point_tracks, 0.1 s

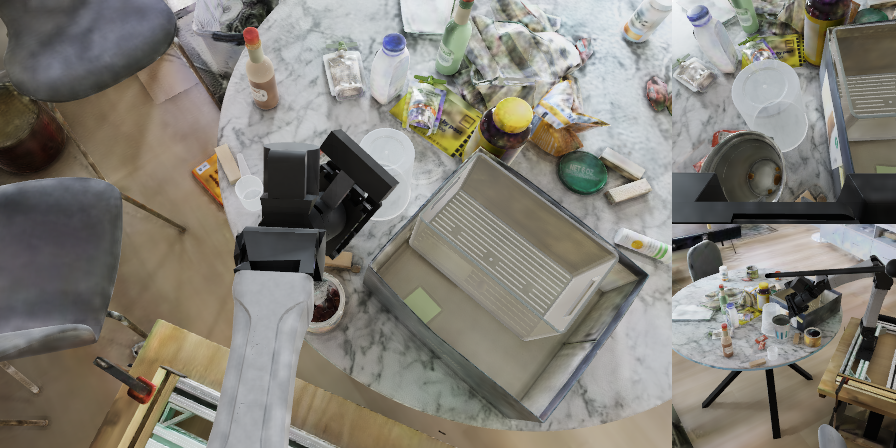R 1 -5 658, 43 -26 86, 71 69 -15, 34. Camera 749, 0 -35 -94
0: (294.0, 245.7, 0.554)
1: (323.5, 207.9, 0.662)
2: (350.1, 233.6, 0.654)

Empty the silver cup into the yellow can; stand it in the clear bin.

0: (302.8, 239.3, 0.569)
1: (328.7, 201.1, 0.676)
2: (355.2, 225.5, 0.669)
